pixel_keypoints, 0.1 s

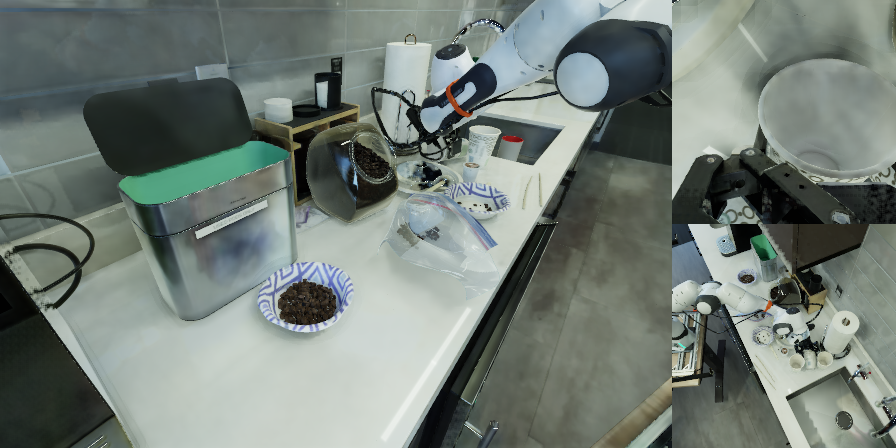R 352 -247 1050, 25 47 85, -31 -79 52, 82. Camera 412, 0 -83 -55

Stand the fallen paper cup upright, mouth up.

R609347499615405496599371501
